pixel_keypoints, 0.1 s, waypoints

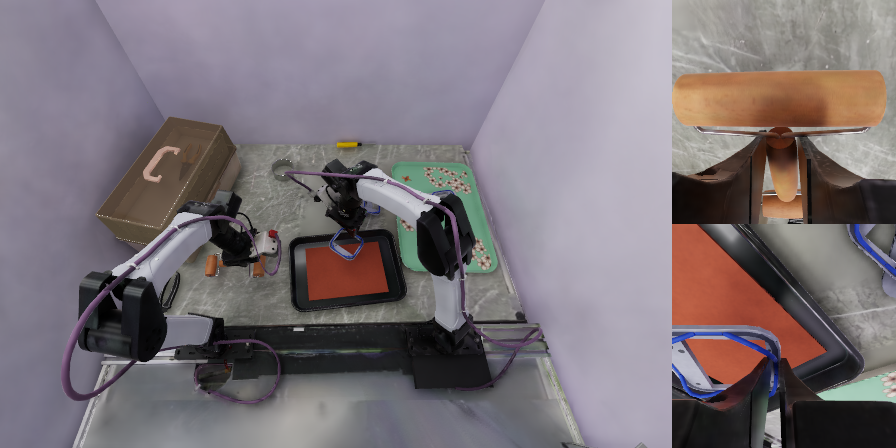R 48 24 883, -13 46 88, 55 -70 45, 9. L -253 100 826, 33 47 82, 5 86 -51, 23. Camera 862, 2 -50 -86

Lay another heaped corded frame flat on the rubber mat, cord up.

R515494497509529496510521493 L383526500410557507412547493
